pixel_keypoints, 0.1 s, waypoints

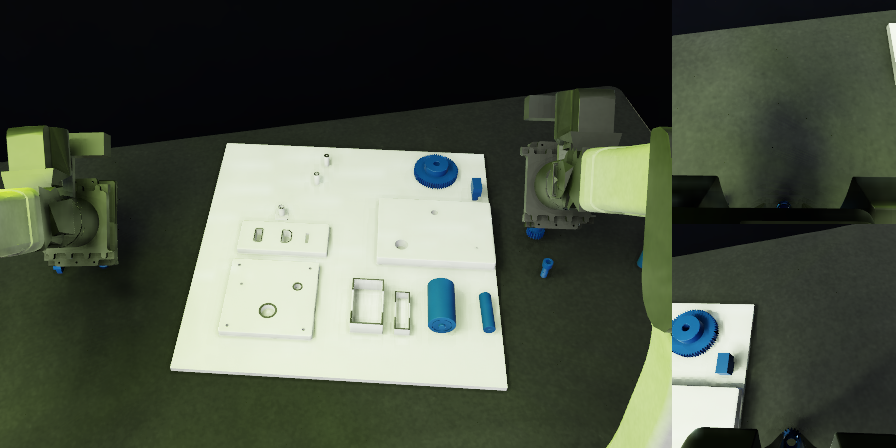R 260 -3 903, 4 -3 100, 100 3 -4, 12. L -299 44 894, -1 2 100, 100 -2 1, 31. Camera 717, 0 -66 -75

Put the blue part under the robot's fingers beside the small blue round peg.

R731507511696499509711500510 L231556500288550500244552500
